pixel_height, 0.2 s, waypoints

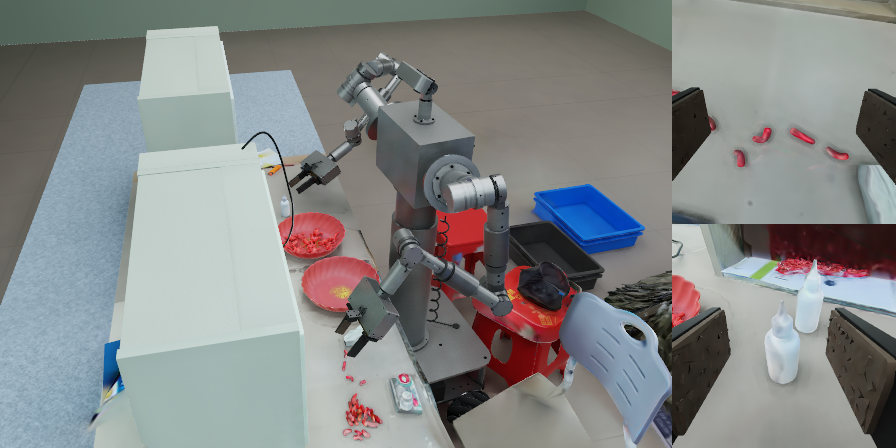R -150 1144 1924, -76 39 -52, -56 1 83, 48. L 30 1131 1109, -54 82 -19, -35 -1 94, 78. Camera 1255, 0 56 83, 100 0 0

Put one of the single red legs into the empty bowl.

R296187111500500500499 L347341124
